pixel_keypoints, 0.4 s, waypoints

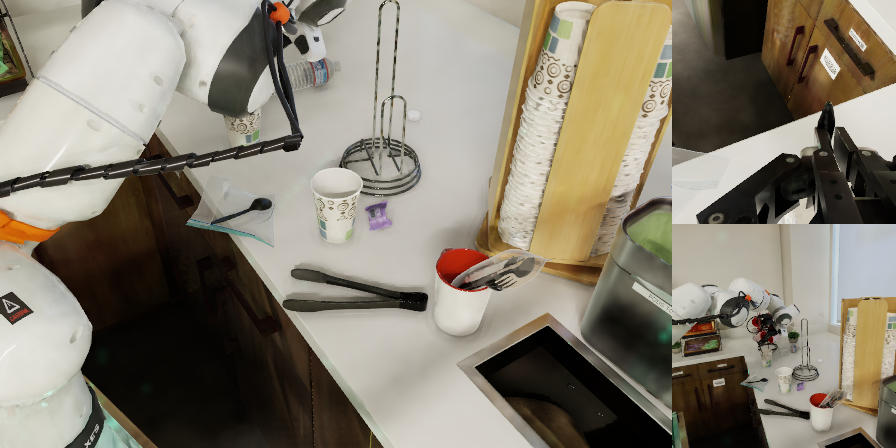R -218 -283 1206, -76 46 46, -10 -78 62, 10. Camera 768, 0 -75 -66

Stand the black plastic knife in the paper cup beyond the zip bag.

R435239520392299523392289518
